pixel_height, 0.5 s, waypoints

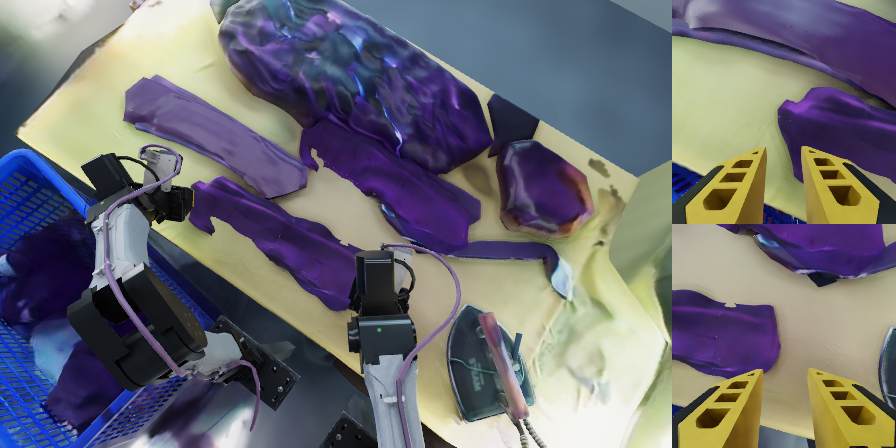R 84 772 84, 13 92 37, 95 -1 -32, 35. L -332 812 287, 10 86 49, 99 -2 -16, 26. Camera 888, 0 96 26, 100 0 0

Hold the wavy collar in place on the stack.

R407307154505469502509 L183189079520543488491
